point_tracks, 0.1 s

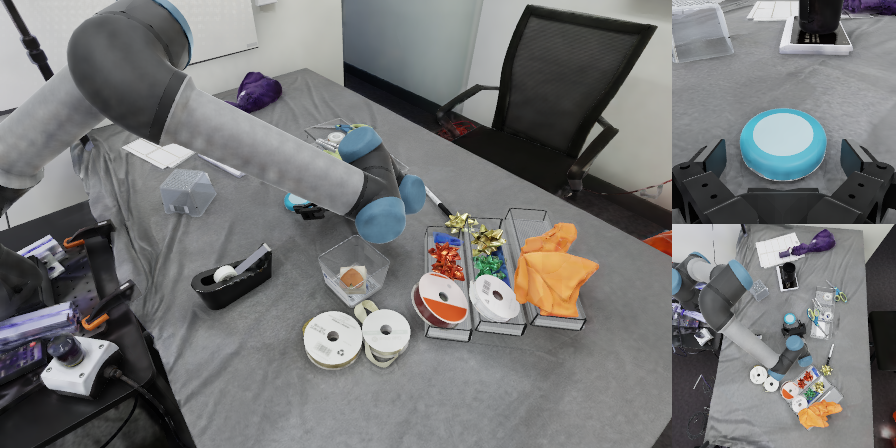R -65 -61 916, -73 -2 69, 57 -57 59, 85. Camera 599, -4 -73 -68
0: (345.9, 197.5, 0.834)
1: (295.2, 210.6, 0.885)
2: (321.9, 187.7, 0.947)

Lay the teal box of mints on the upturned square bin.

0: (341.9, 198.0, 0.842)
1: (291.9, 210.9, 0.893)
2: (318.7, 188.1, 0.955)
